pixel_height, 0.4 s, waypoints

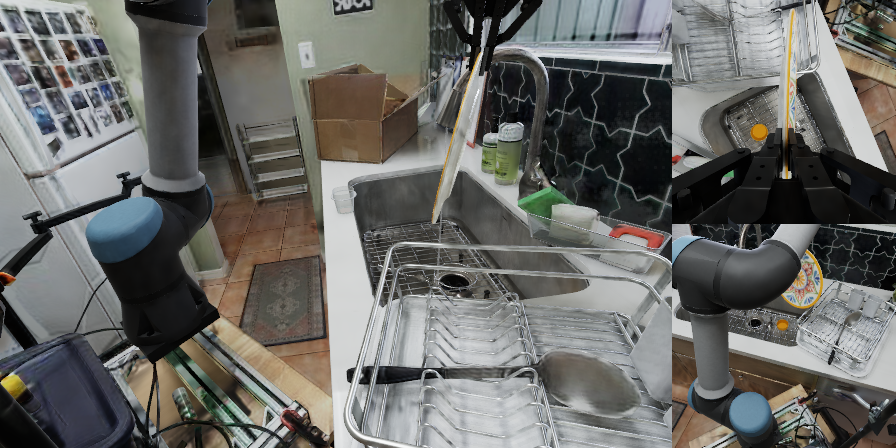R 205 56 552, -17 98 -10, -91 -12 39, 4. Camera 692, -6 47 88, 99 13 0

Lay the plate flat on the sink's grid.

R491113540515524494497
